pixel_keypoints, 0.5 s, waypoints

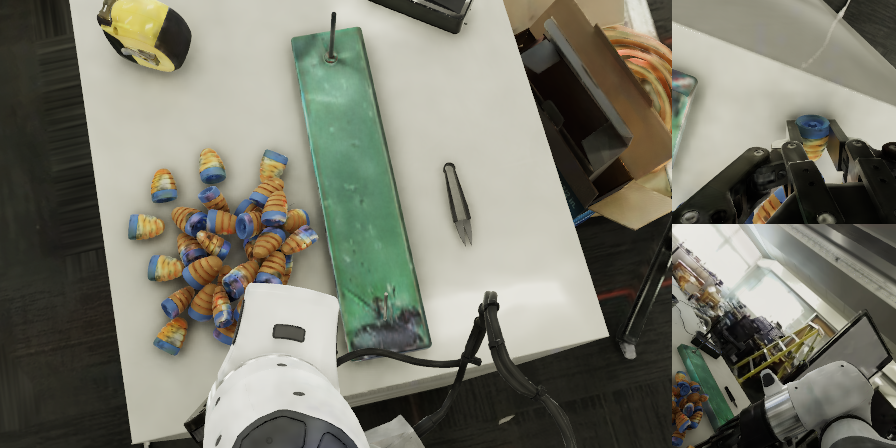R -72 136 671, -16 4 99, -81 56 -15, 25. Camera 700, 0 -26 -97

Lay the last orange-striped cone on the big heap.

R430747505432696501409718506
